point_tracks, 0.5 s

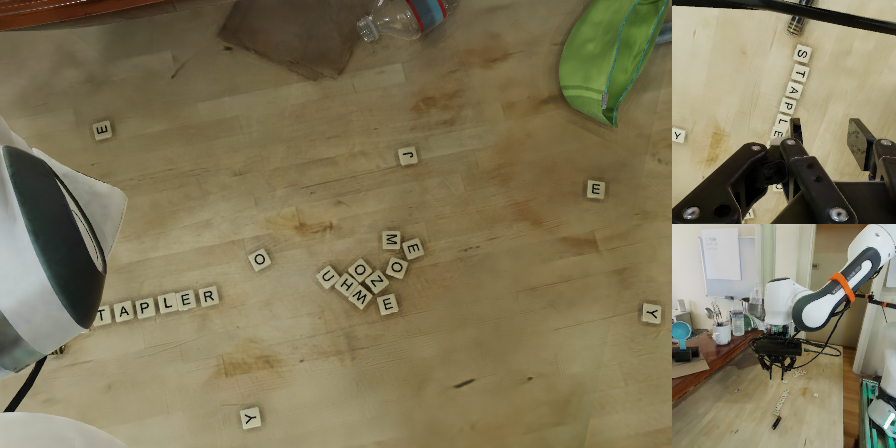R -231 39 767, 1 28 96, -48 -84 26, 39. Camera 893, 0 -28 -96
0: (24.6, 230.1, 0.652)
1: (86.8, 297.1, 0.760)
2: (59.8, 239.5, 0.775)

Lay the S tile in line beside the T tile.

0: (42.5, 210.4, 0.628)
1: (106.8, 280.2, 0.736)
2: (70.5, 224.5, 0.750)
